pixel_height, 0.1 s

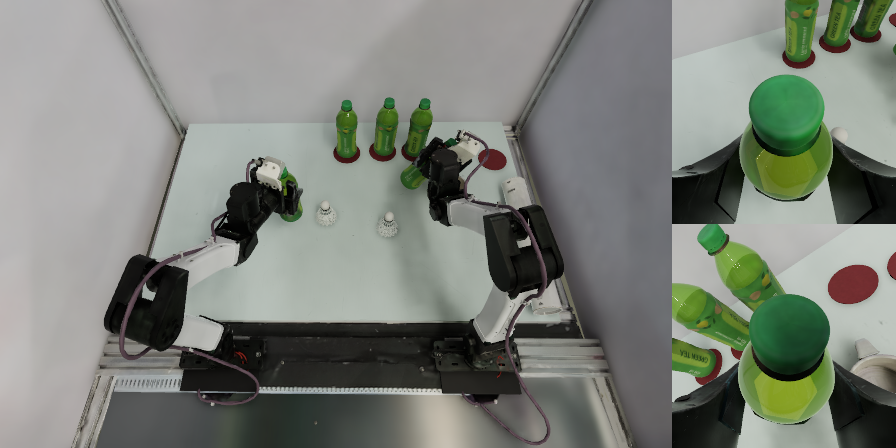R 251 788 675, 22 24 95, 86 41 -30, 66. L -145 772 573, 41 19 89, 91 0 -42, 66. Camera 939, -2 86 51, 100 2 0

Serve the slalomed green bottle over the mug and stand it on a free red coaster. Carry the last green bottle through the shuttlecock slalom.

R439153167516516554459 L297201163498514501459
